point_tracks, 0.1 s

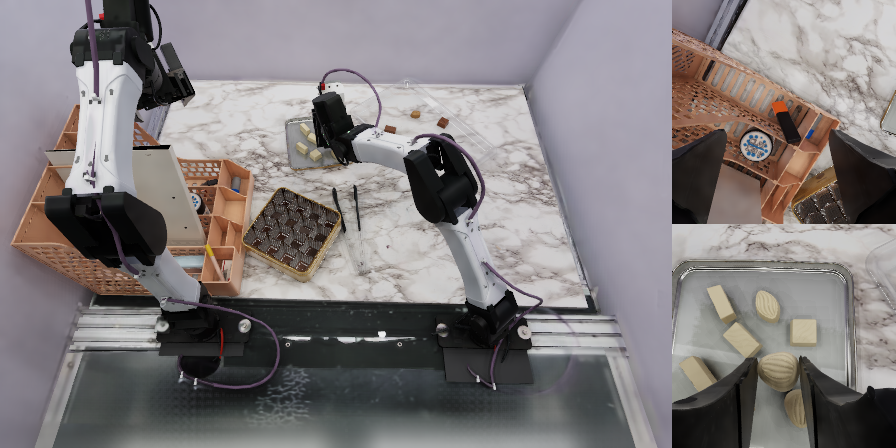R -22 -252 1030, -19 -48 85, 98 -18 12, 32. L -354 -238 750, -33 -12 94, 87 -44 25, 86. Camera 839, 0 -48 -88
0: (336.3, 145.7, 0.928)
1: (318.6, 133.9, 1.027)
2: (337.1, 131.1, 1.033)
10: (151.8, 92.8, 0.638)
11: (185.3, 95.9, 0.763)
12: (133.5, 114.9, 0.737)

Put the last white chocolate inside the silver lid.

0: (336.1, 149.0, 0.940)
1: (326.9, 135.7, 1.043)
2: (334.1, 135.0, 1.044)
10: (151.9, 92.7, 0.638)
11: (185.3, 96.0, 0.763)
12: (133.7, 114.9, 0.737)
